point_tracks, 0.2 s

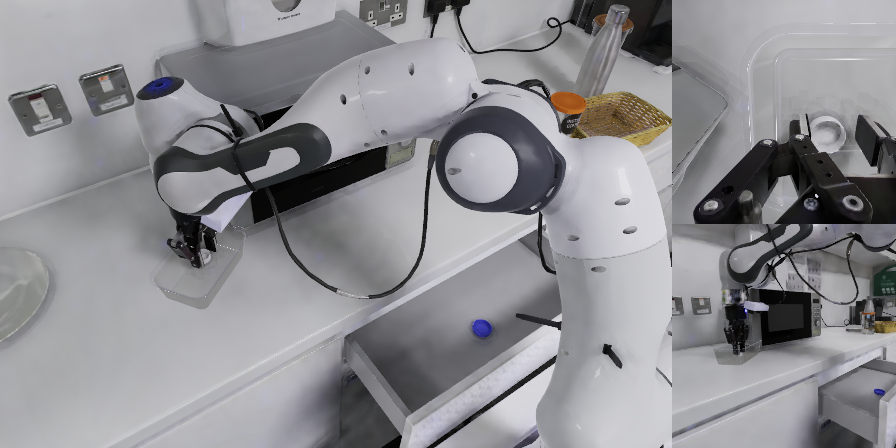R -242 55 956, 1 72 69, -37 64 -67, 42. Camera 741, 0 -70 -71
0: (191.5, 205.5, 0.873)
1: (213.7, 242.8, 0.976)
2: (195.6, 265.8, 0.935)

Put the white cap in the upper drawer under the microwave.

0: (190.3, 211.0, 0.884)
1: (211.9, 246.1, 0.989)
2: (193.8, 269.1, 0.949)
